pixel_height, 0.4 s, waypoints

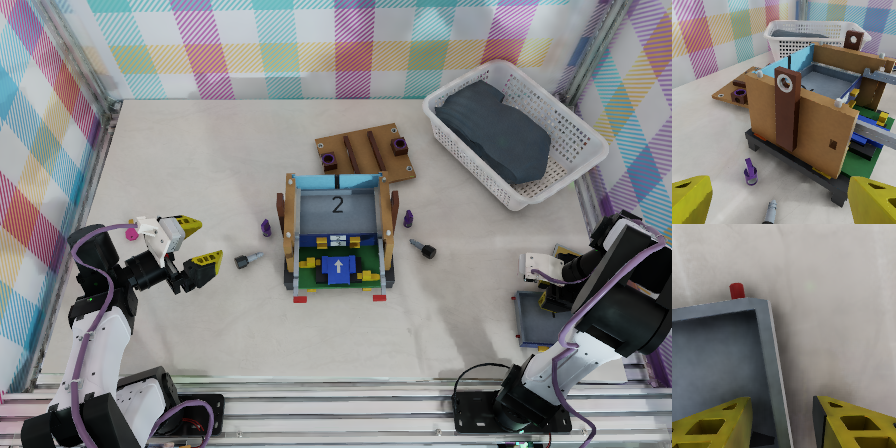R 404 949 386, -28 96 5, 19 0 98, 30. L -235 777 417, 78 20 59, 61 -1 -80, 69. Camera 967, -1 87 50, 100 1 0

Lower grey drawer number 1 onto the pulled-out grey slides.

R544293018500500501496 L206241190500500500501
